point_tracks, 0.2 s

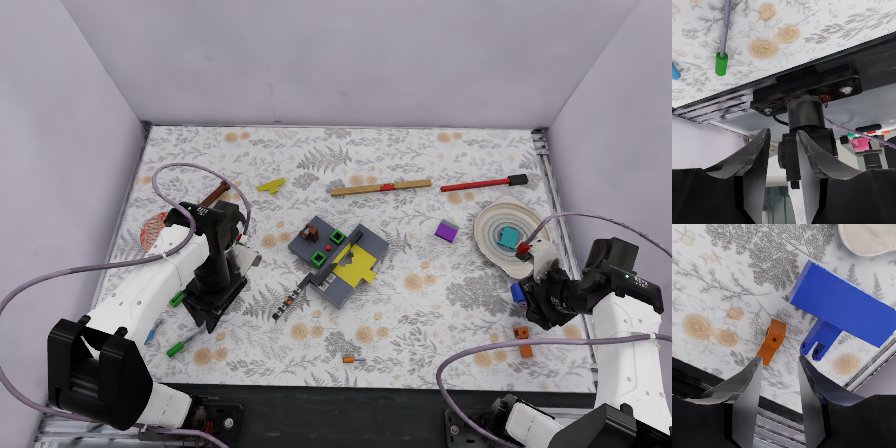R 401 173 803, -18 14 97, 86 -46 23, 28. L -247 189 771, -9 68 72, 88 39 -26, 23. Camera 909, 0 -46 -89
0: (582.3, 314.6, 0.687)
1: (526.5, 316.1, 0.798)
2: (544.4, 303.8, 0.809)
10: (197.7, 286.3, 0.684)
11: (216.7, 326.8, 0.765)
12: (199.1, 316.8, 0.777)

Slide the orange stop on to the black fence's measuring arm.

0: (584.5, 334.3, 0.684)
1: (530.0, 328.1, 0.799)
2: (550.0, 319.1, 0.806)
10: (189.6, 285.8, 0.686)
11: (215.5, 326.4, 0.766)
12: (195.5, 321.2, 0.774)
